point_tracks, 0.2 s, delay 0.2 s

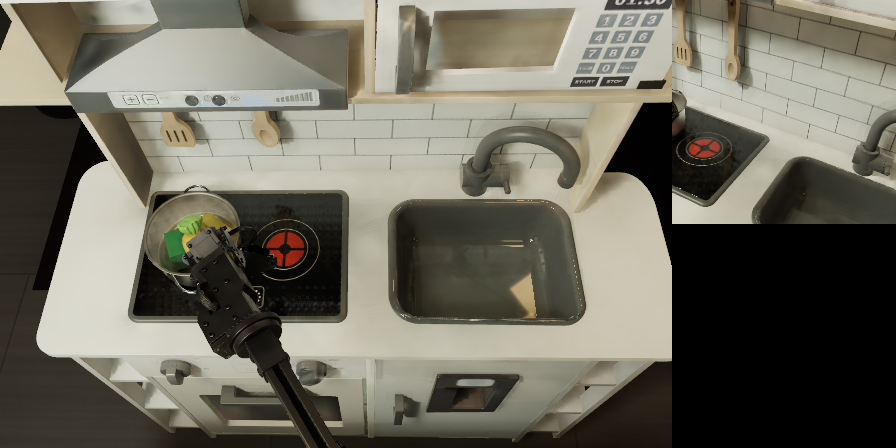R -117 37 717, -7 -2 100, 100 6 7, 47. Camera 727, -5 -50 -86
0: (223.1, 264.8, 0.597)
1: (205.5, 254.8, 0.715)
2: (264.2, 258.0, 0.719)

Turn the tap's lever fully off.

0: (290.6, 286.2, 0.579)
1: (261.5, 254.0, 0.693)
2: (307.5, 285.5, 0.702)
